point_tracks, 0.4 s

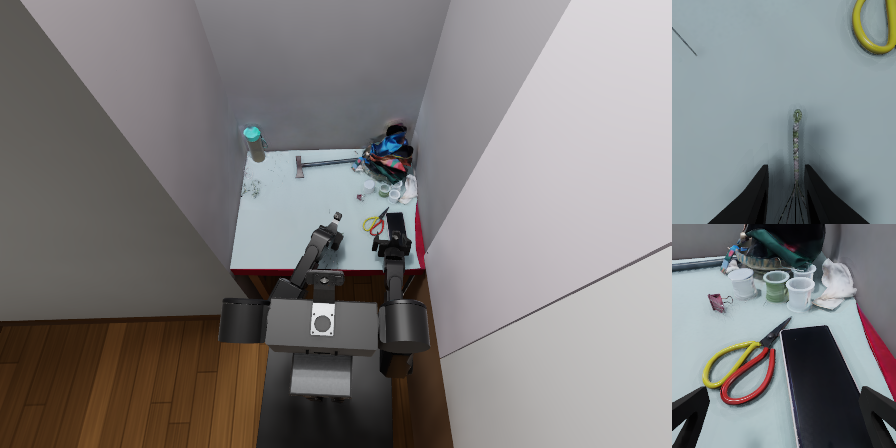R 216 46 1420, 4 -67 75, 100 7 1, 99. L -6 51 1456, 27 -2 96, 87 43 -23, 23. Camera 1363, 0 -46 -89
0: (392.7, 257.8, 1.330)
1: (375.5, 234.5, 1.419)
2: (405.3, 236.7, 1.421)
10: (326.0, 238.2, 1.341)
11: (339.3, 238.9, 1.451)
12: (330.0, 234.3, 1.462)

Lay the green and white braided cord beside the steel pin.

0: (392.7, 257.8, 1.330)
1: (375.5, 234.5, 1.419)
2: (405.3, 236.7, 1.420)
10: (329.5, 237.7, 1.353)
11: (341.9, 239.4, 1.464)
12: (332.8, 234.4, 1.474)
